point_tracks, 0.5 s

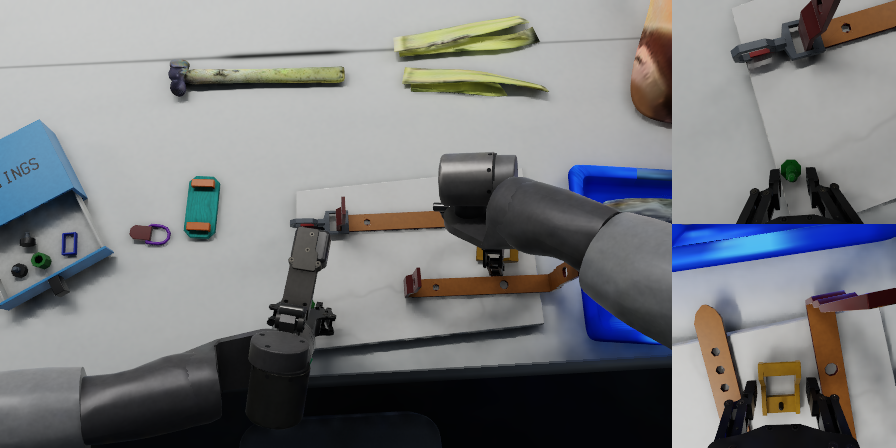R 238 35 834, 34 32 89, -12 95 -29, 47. L -41 118 810, 8 -14 99, 98 17 -6, 25. Camera 850, 0 -28 -96
0: (490.6, 222.0, 0.728)
1: (499.4, 226.3, 0.844)
2: (497.7, 270.5, 0.824)
10: (294.3, 334.8, 0.692)
11: (323.0, 309.9, 0.809)
12: (291.9, 304.1, 0.811)

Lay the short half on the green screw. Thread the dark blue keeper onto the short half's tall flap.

0: (471.4, 248.3, 0.694)
1: (482.4, 244.3, 0.811)
2: (486.3, 291.7, 0.792)
10: (278.6, 338.5, 0.660)
11: (317.2, 314.6, 0.776)
12: (272.8, 304.3, 0.780)
